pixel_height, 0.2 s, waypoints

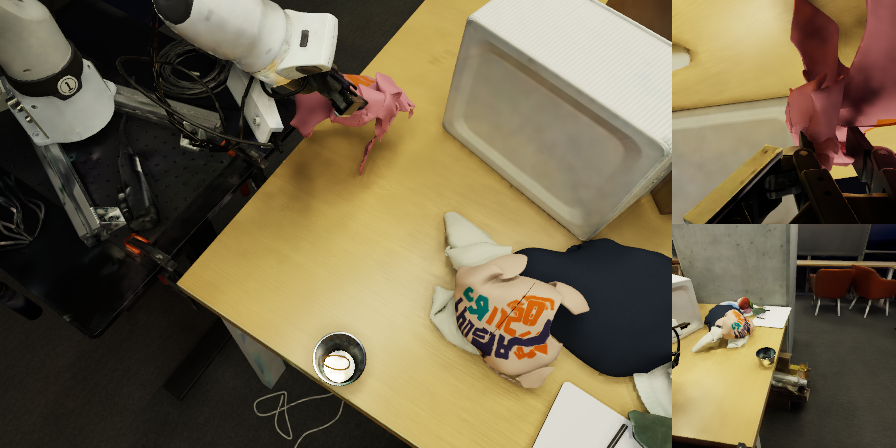R 28 552 558, 56 77 32, -47 -2 88, 31. Camera 751, 0 86 50, 100 0 0

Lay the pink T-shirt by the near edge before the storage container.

R353118158498503500469
